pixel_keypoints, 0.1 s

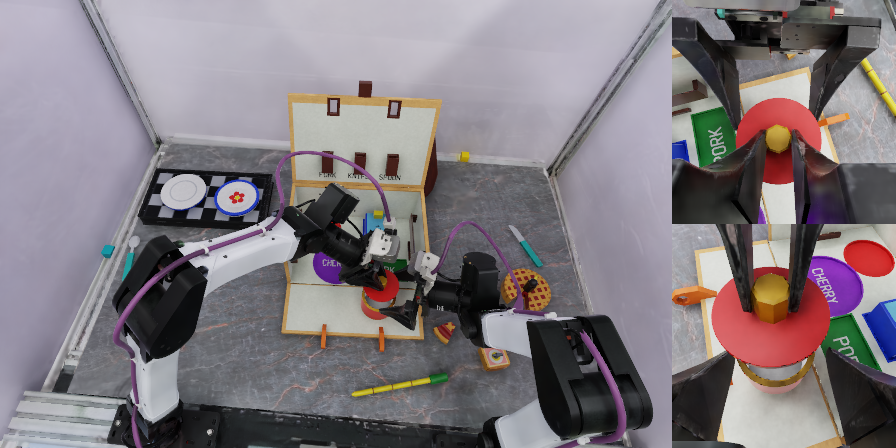R 114 145 868, -92 -13 37, 32 -81 49, 80. L 91 113 822, 82 50 28, -30 79 -53, 21. Camera 884, 2 -55 -83

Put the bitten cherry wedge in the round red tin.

R614622492550638492560579493 L496542501543592508546579494
